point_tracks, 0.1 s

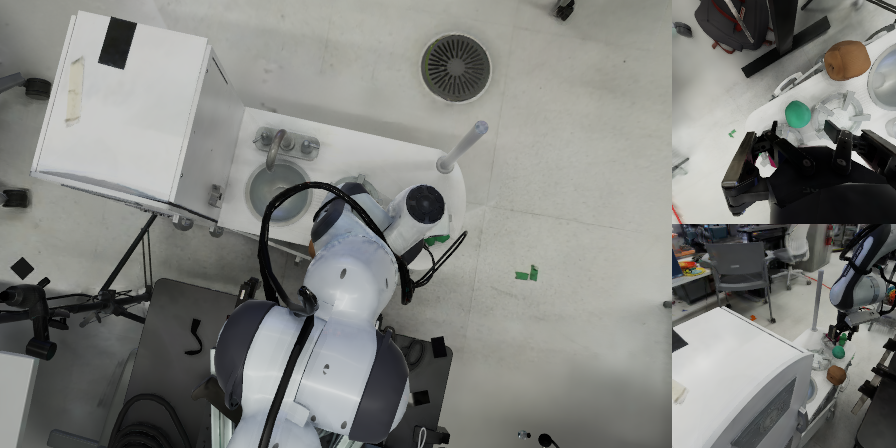R 116 26 1256, -9 17 98, -76 -65 4, 81. Camera 1351, 0 -8 -100
0: (398.4, 226.8, 1.138)
1: (404.5, 250.2, 1.254)
2: (370.6, 221.0, 1.258)

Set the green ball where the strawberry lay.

0: (399.7, 224.8, 1.144)
1: (403.7, 250.3, 1.259)
2: (373.5, 217.1, 1.265)
